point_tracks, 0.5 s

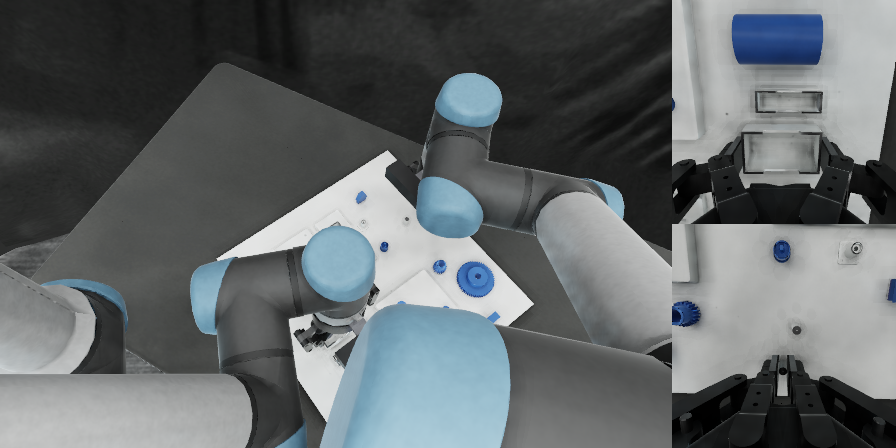R 162 -23 820, 0 45 90, -60 -72 35, 8. L 1 162 734, -1 43 90, -80 54 -27, 63. Camera 766, 0 -43 -90
0: (441.4, 174.2, 0.712)
1: (432.7, 216.5, 0.815)
2: (422.1, 205.4, 0.825)
10: (337.9, 305.3, 0.626)
11: (315.7, 341.9, 0.723)
12: (357.3, 310.8, 0.745)

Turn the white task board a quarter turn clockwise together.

0: (459.8, 186.1, 0.699)
1: (446.3, 226.1, 0.803)
2: (440.0, 216.7, 0.811)
10: (330.5, 299.2, 0.628)
11: (319.1, 327.1, 0.731)
12: (343.0, 315.1, 0.740)
